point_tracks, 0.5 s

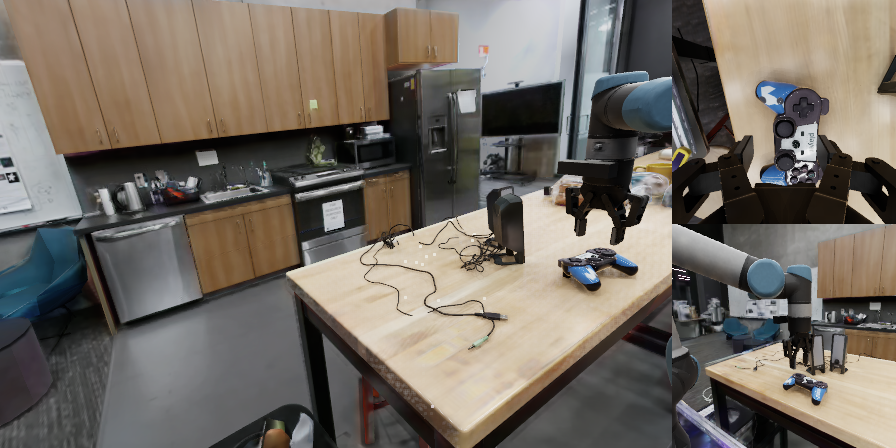R 542 19 673, 10 95 29, -38 -24 90, 56. Camera 383, -10 -95 -30
0: (606.3, 175.7, 0.638)
1: (619.1, 238.4, 0.639)
2: (578.6, 228.7, 0.708)

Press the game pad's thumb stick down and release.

0: (608.2, 164.0, 0.631)
1: (629.6, 229.3, 0.620)
2: (573.0, 217.1, 0.714)
